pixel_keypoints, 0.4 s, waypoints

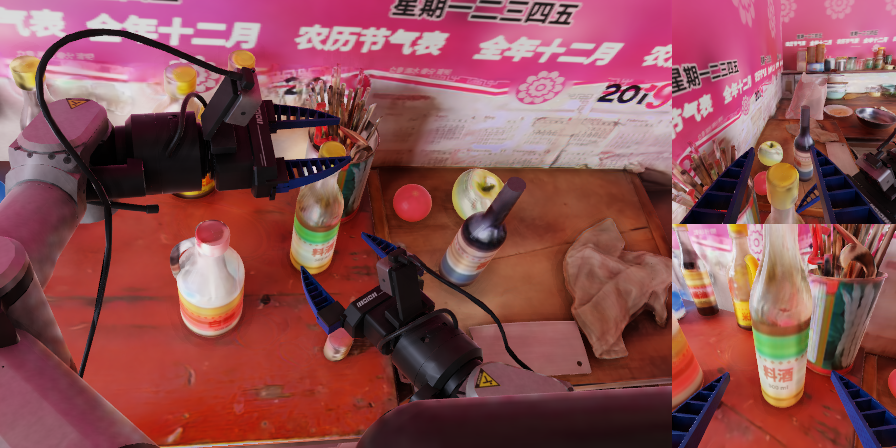R 3 48 861, -60 -59 54, 80 -43 42, 101. L -3 -95 723, 97 -9 24, 20 84 -50, 54. Camera 825, 16 -53 -83

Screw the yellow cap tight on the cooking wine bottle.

R558638500465583499537522501 L450335450549428461545356482
